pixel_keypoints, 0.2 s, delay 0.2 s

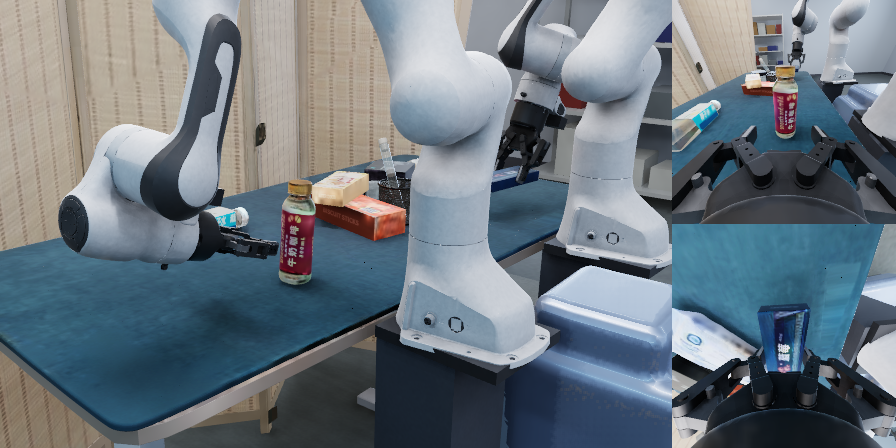R 386 -113 1639, -32 94 8, 63 28 -72, 54. L -132 28 1176, 60 9 80, 77 23 -60, 85. Camera 481, 0 -95 -30

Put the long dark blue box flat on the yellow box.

R690348498667423487679427504 L362517500442539499395513501
